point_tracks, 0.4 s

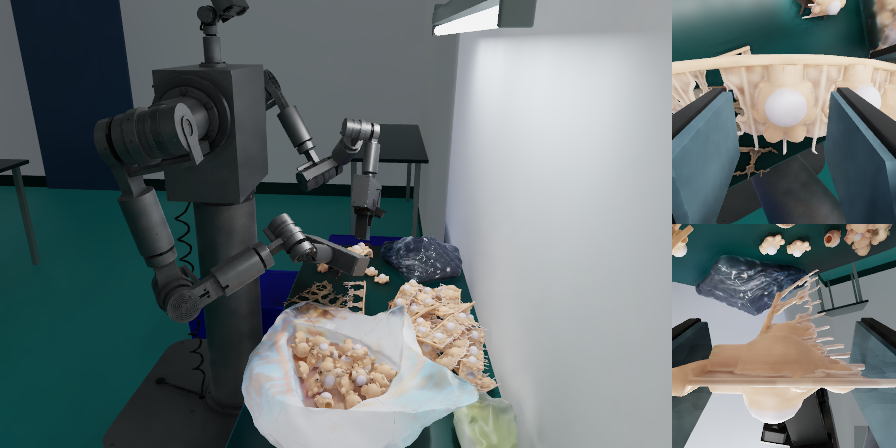R 33 82 1297, 36 9 93, -86 -34 37, 56. L 72 29 1371, -11 99 -8, -28 -11 -95, 35. Camera 715, 0 -94 -34
0: (331.3, 254.8, 1.186)
1: (362.0, 261.7, 1.283)
2: (336.1, 250.8, 1.311)
10: (367.5, 190.8, 1.381)
11: (360.3, 233.7, 1.344)
12: (365.0, 235.5, 1.397)

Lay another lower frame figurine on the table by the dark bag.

0: (331.7, 253.3, 1.186)
1: (355.2, 257.5, 1.291)
2: (343.2, 252.4, 1.304)
10: (366.6, 194.1, 1.379)
11: (360.0, 237.4, 1.344)
12: (364.5, 238.8, 1.396)
